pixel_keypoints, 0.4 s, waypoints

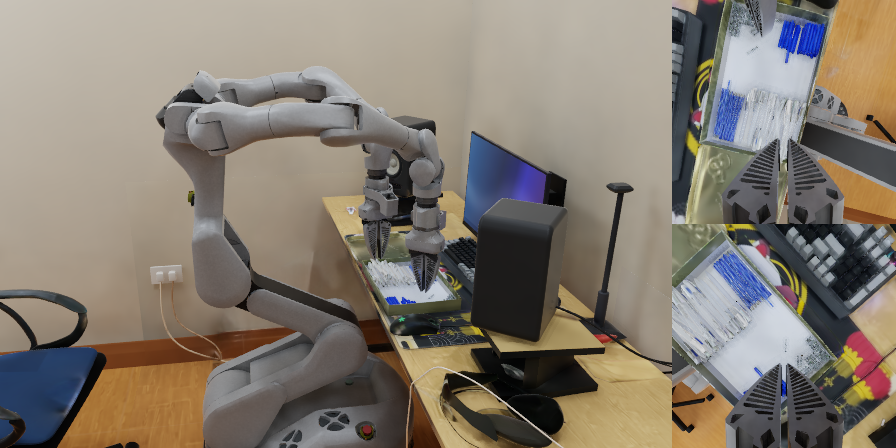R 244 172 1771, 3 94 35, 85 16 -50, 7. L 123 91 1929, 2 95 31, -91 14 -39, 13. Camera 823, 0 -94 -34

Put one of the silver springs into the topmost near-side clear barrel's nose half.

R591533502584592503596596501 L543489494537548495550544495
